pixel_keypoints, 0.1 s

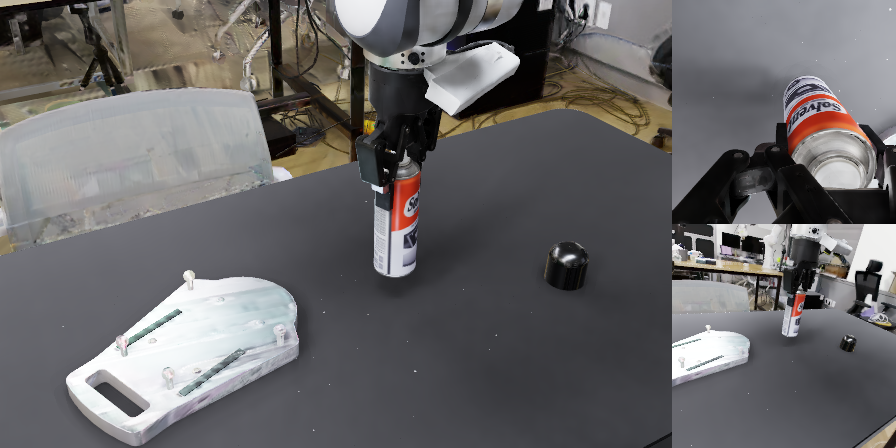R 74 -38 904, 1 84 55, -61 44 -66, 53. Camera 611, 0 -84 -54

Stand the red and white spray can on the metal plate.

R534293461541434446520448478
